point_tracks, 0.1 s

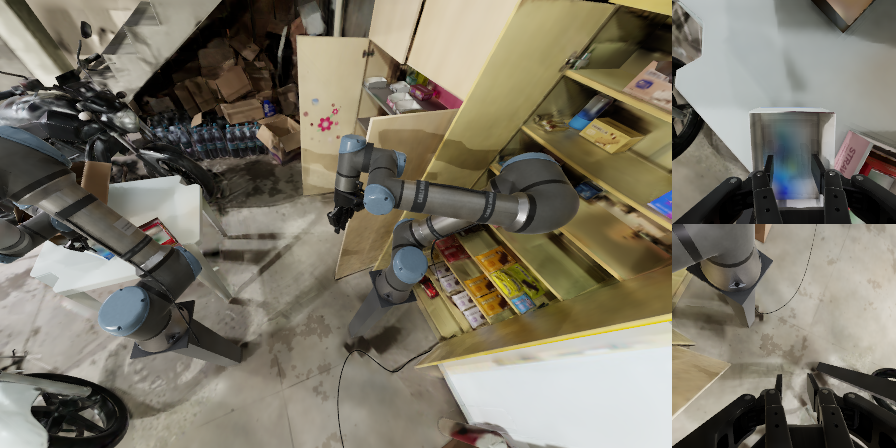R 15 17 800, -11 81 57, -67 36 -65, 30. L -1077 99 986, -10 60 79, 30 -74 60, 45. Camera 1078, 11 -60 -79
0: (344.5, 200.1, 0.732)
1: (344.6, 226.2, 0.817)
2: (335.5, 231.3, 0.784)
10: (76.1, 230.4, 0.891)
11: (105.1, 240.2, 1.005)
12: (91.4, 251.6, 0.966)

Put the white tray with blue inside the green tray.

0: (344.5, 200.1, 0.732)
1: (344.6, 226.1, 0.816)
2: (335.5, 231.3, 0.784)
10: (75.4, 230.2, 0.889)
11: (108.6, 236.6, 1.016)
12: (86.3, 255.2, 0.952)
